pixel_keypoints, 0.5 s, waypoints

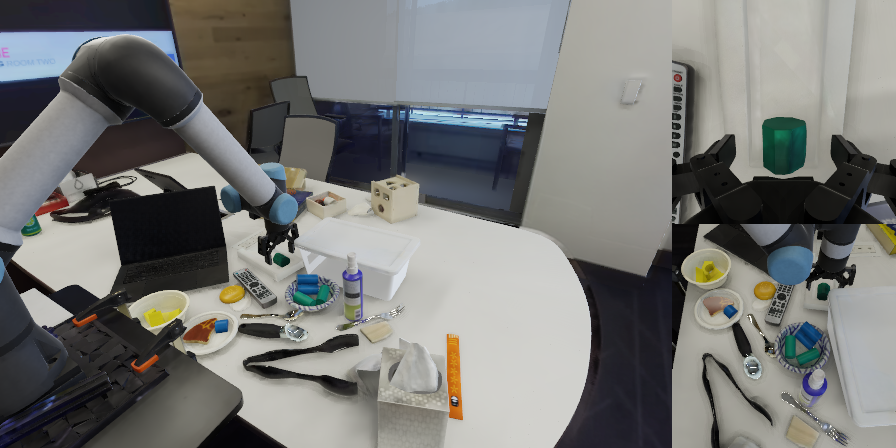R -178 104 1142, 2 89 46, 68 -35 65, 84. Camera 653, -4 -89 -46

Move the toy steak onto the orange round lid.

R441484485429545483457525489
